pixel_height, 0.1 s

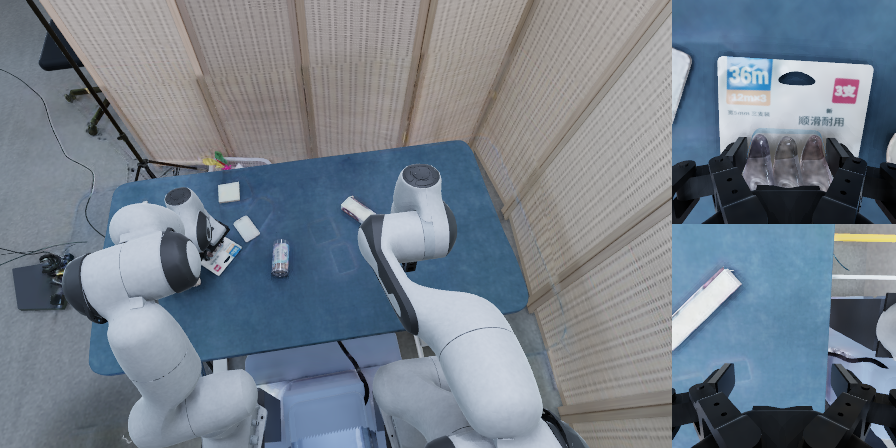R 157 928 424, 2 100 -3, 14 -3 -99, 85. L -433 1205 567, 0 100 -1, -49 0 -87, 66. Camera 1224, -1 88 48, 100 1 0

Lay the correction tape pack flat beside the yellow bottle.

L214249019500500500519
